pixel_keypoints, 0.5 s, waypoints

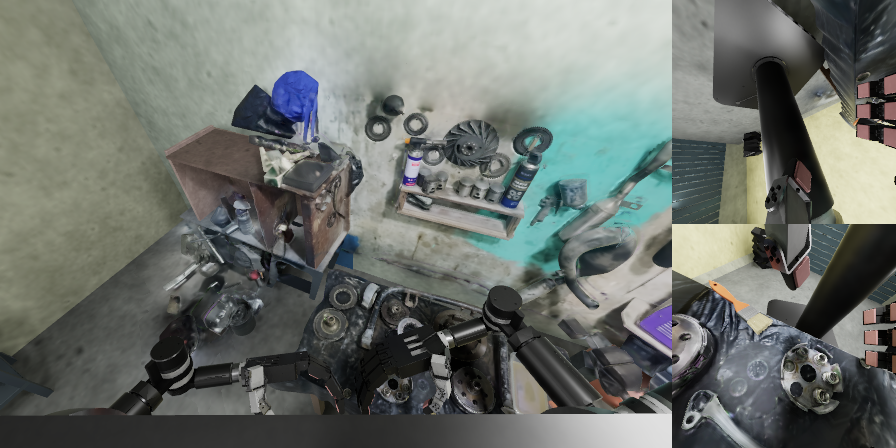R 194 459 697, -34 69 -64, -62 35 70, 109, tips -35 86 166, 43 202 221, 43 230 197, 42 249 165. L -98 474 660, 63 18 -76, -66 -38 -64, 109, tips -30 -94 162, 34 -209 207, 30 -235 182, 27 -251 149. Base. Camera 914, 0 -71 -71

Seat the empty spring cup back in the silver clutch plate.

R581699504594773509556765500t501500500i500500500m500500500r500500500 L438745506441796511479789503t500500500i501500500m501500500r501500500
